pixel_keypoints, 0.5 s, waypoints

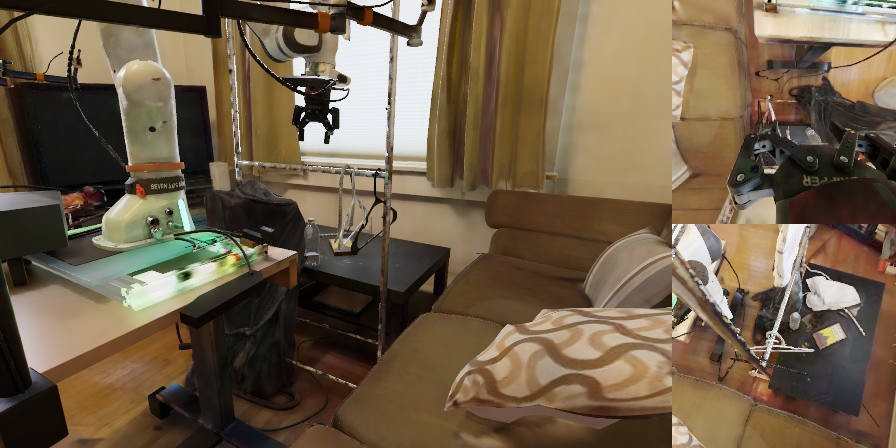R -67 -238 1109, -11 97 21, -85 -20 48, 89. Camera 596, 0 -96 -27

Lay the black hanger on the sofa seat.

R539437487534500533504470496
